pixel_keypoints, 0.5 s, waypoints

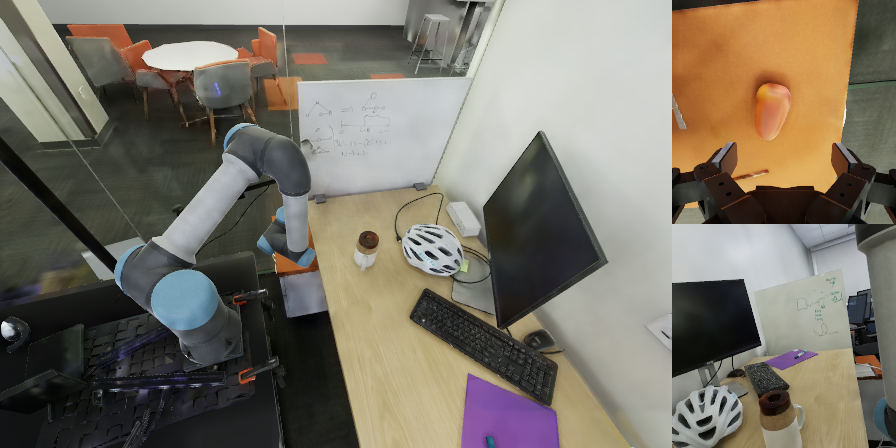R -220 72 1317, -9 38 92, -99 5 -12, 85. Camera 913, 5 -68 -74

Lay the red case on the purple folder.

R453527504468535501447530517
